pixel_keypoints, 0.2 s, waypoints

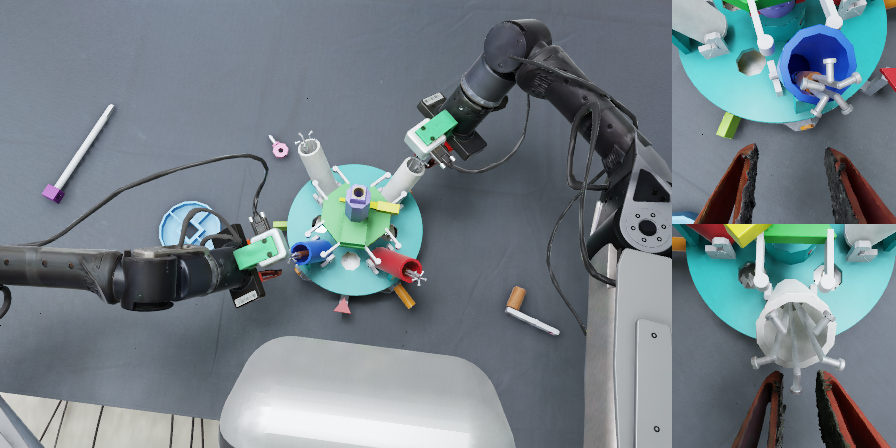R 142 -106 939, -39 53 75, -62 -76 20, 16. L -100 55 916, 53 -6 85, 36 92 -16, 34. Camera 1027, 0 -26 -96

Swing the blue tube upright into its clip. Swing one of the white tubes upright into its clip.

R635319500598408500585387499 L383588497447591495432540497
